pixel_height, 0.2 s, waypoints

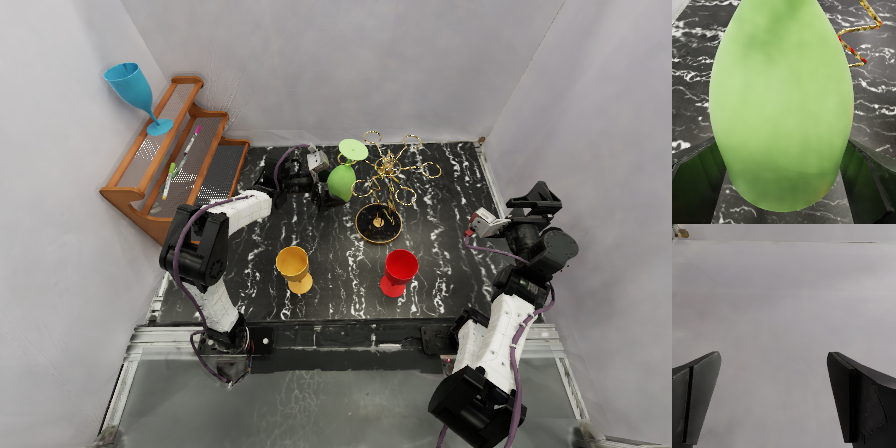R 436 560 400, 5 0 100, 0 -100 0, 88. L -9 665 515, 96 19 19, 20 -2 -98, 82. Camera 851, -2 86 51, 100 3 0

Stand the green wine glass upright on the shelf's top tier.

R526198290 L342190180498499501479
